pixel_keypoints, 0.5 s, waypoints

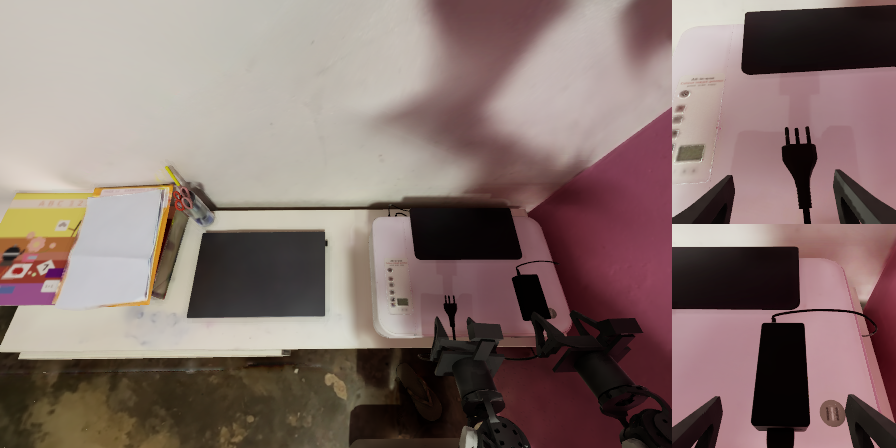R 433 185 565, -4 -56 83, 100 -2 4, 75. L 234 198 572, 5 -54 84, 100 5 -3, 61. Camera 804, 0 -43 -90

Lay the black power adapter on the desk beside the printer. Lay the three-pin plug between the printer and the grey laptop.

R761719515690632513737630511 L647727511646641509604636509
